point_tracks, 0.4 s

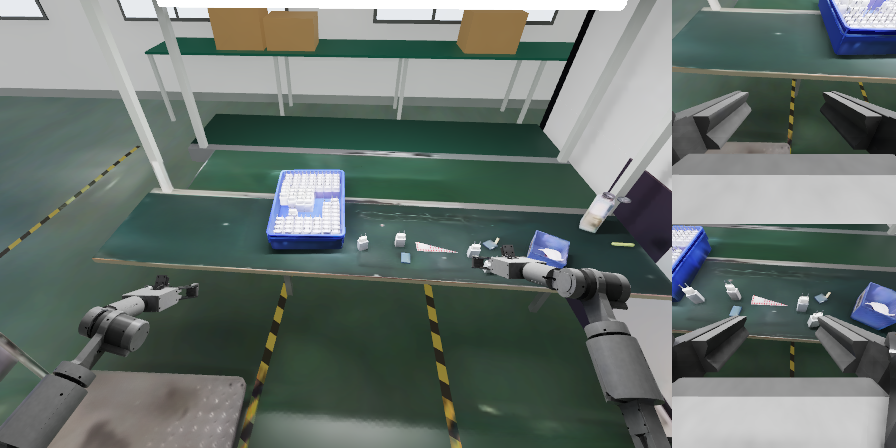R 461 106 966, 2 -2 100, 100 -1 -2, 74. L -467 190 971, 1 -1 100, 100 1 -1, 74. Base. Camera 956, 0 -74 -68
0: (509.3, 265.3, 0.846)
1: (473.0, 259.3, 0.967)
2: (504.3, 259.1, 0.965)
10: (159.9, 295.7, 0.851)
11: (197.7, 286.7, 0.970)
12: (166.8, 286.4, 0.971)
base: (0.000, 0.000, 0.000)

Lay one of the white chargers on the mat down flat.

0: (509.3, 265.3, 0.846)
1: (472.9, 259.3, 0.967)
2: (504.3, 259.1, 0.965)
10: (160.0, 295.8, 0.851)
11: (197.7, 286.7, 0.970)
12: (166.8, 286.4, 0.971)
base: (0.018, -0.008, 0.026)
